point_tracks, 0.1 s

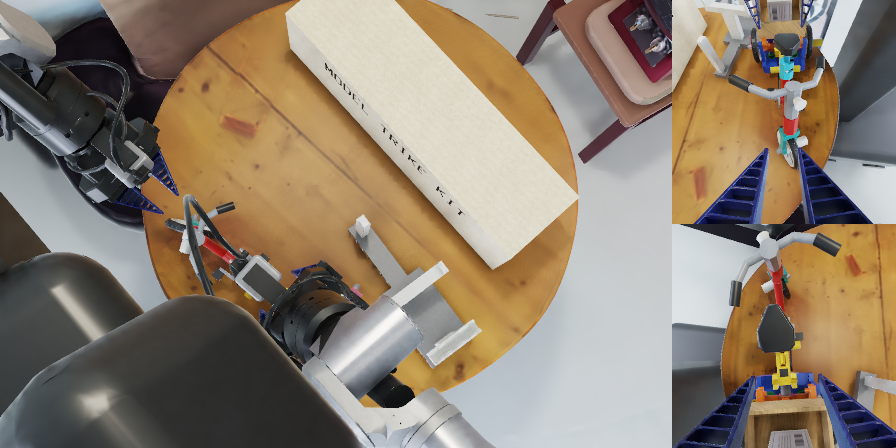R -76 93 1162, -41 -19 89, 63 -77 13, 65. L -231 -32 1173, 57 57 59, -63 76 -12, 31. Camera 1312, 0 -16 -99
0: (314.4, 319.2, 1.055)
1: (259.2, 317.9, 1.157)
2: (299.6, 268.6, 1.167)
10: (100.7, 145.4, 1.102)
11: (153.3, 214.5, 1.170)
12: (178.0, 186.0, 1.176)

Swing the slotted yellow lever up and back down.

done
